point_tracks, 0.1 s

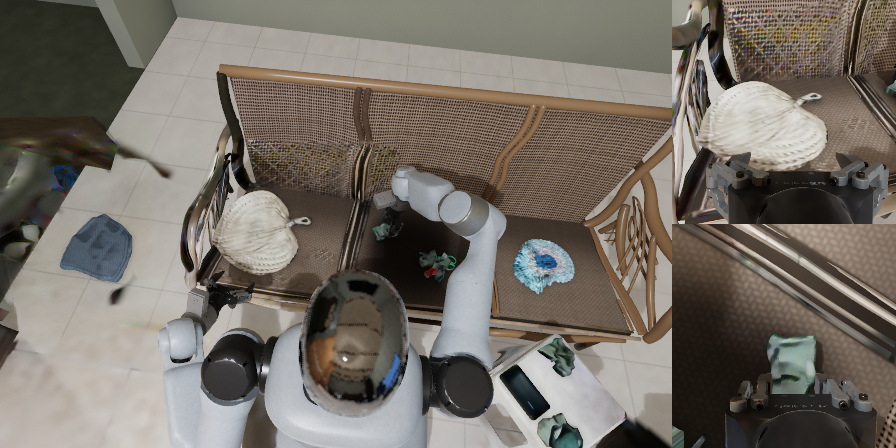R 187 25 1451, -9 51 85, -33 -82 46, 46. L -291 159 1204, 27 -38 88, 94 29 -16, 102. Camera 1285, 2 -49 -87
0: (394.2, 213.4, 1.348)
1: (390.7, 238.5, 1.436)
2: (383.7, 223.5, 1.466)
10: (218.9, 298.2, 1.098)
11: (258.2, 282.9, 1.194)
12: (221.8, 270.4, 1.214)

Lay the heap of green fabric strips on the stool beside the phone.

0: (393.9, 213.2, 1.348)
1: (389.4, 236.2, 1.440)
2: (384.4, 225.5, 1.462)
